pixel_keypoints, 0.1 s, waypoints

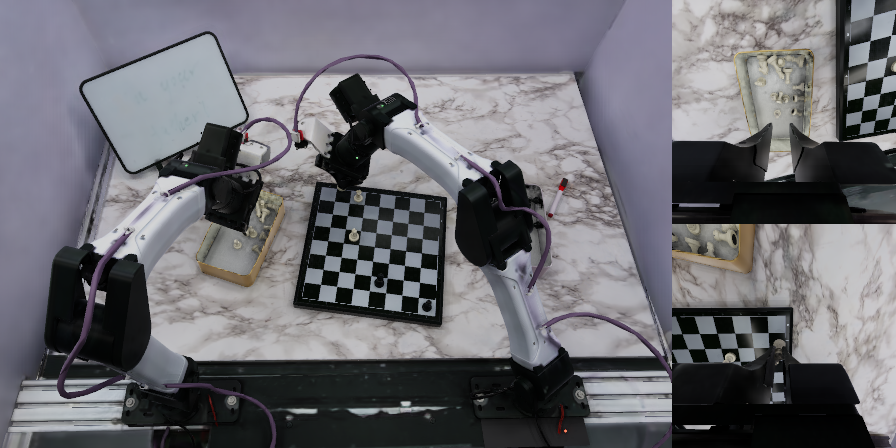R 11 -90 1056, -49 34 81, 13 -88 45, 13. L -185 -5 985, 15 10 98, 93 31 -17, 29. Camera 953, 1 -48 -88

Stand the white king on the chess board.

R537403520506451520507439515 L381484500417503499391489500
